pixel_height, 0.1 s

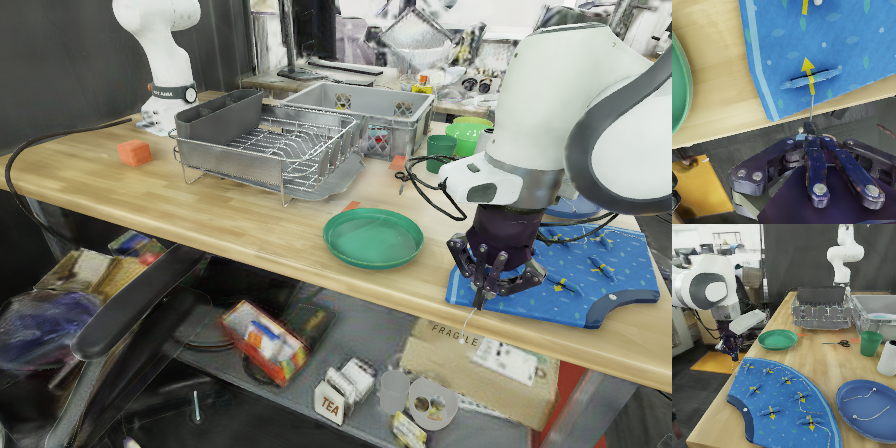R 214 377 396, -1 100 -2, 77 0 -64, 1. Camera 414, 1 54 84, 100 -2 0

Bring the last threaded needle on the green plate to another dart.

R480299032498501501499
